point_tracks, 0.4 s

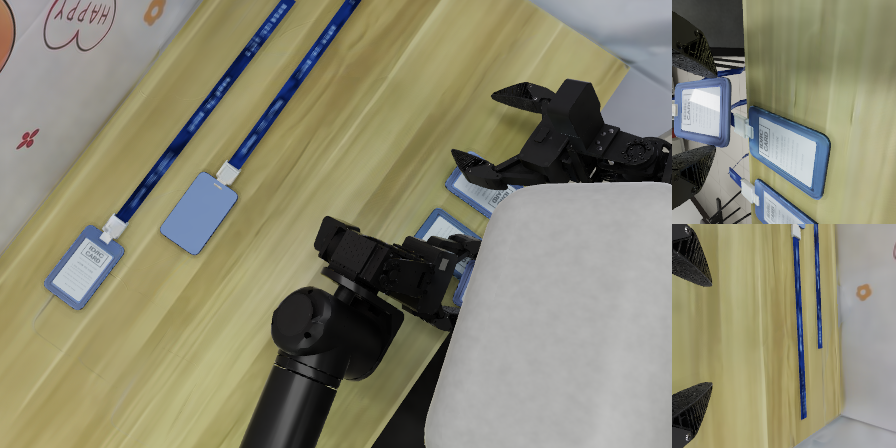R 180 -138 961, -64 -35 69, 59 -79 15, 92. L 194 87 967, 65 18 74, 36 -93 -9, 68. Camera 1020, 0 -15 -99
0: (543.0, 146.5, 0.878)
1: (445.2, 154.6, 0.952)
2: (491.7, 91.1, 0.969)
10: (429.3, 276.9, 0.879)
11: (490.2, 258.1, 0.963)
12: (465.9, 317.3, 0.971)

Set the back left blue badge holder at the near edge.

0: (543.1, 146.6, 0.878)
1: (445.2, 154.9, 0.952)
2: (491.9, 91.0, 0.969)
10: (397.6, 268.5, 0.894)
11: (452.1, 263.0, 0.988)
12: (426.0, 311.8, 0.989)
